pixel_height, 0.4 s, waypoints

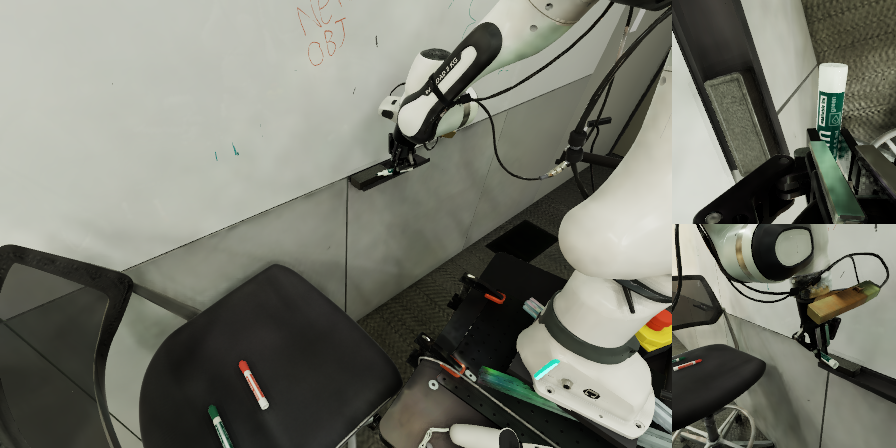R 173 541 849, -12 97 22, 31 25 -92, 17. Camera 653, 0 67 75, 100 0 0

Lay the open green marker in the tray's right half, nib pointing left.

R408151081511467501483
